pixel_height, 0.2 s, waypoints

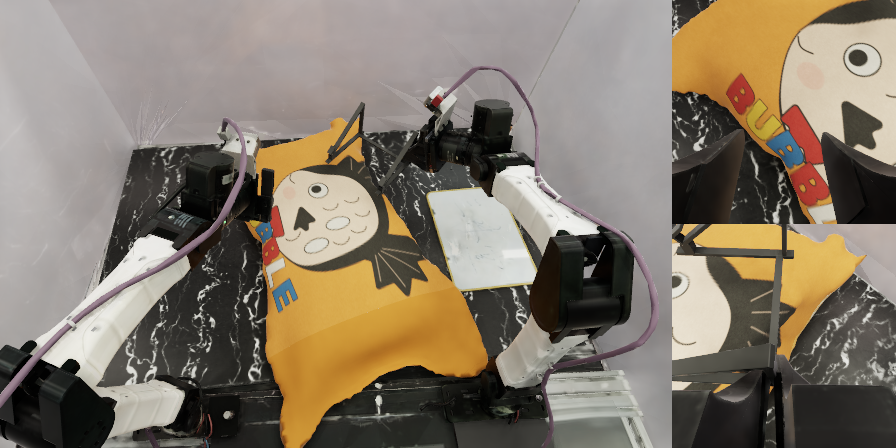R 157 608 586, -75 32 57, 61 2 79, 5. L -164 609 467, 21 50 84, 97 0 -24, 62. Camera 841, 0 84 55, 100 0 0

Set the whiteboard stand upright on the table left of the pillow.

R392165238500485499495 L266189257488505504494
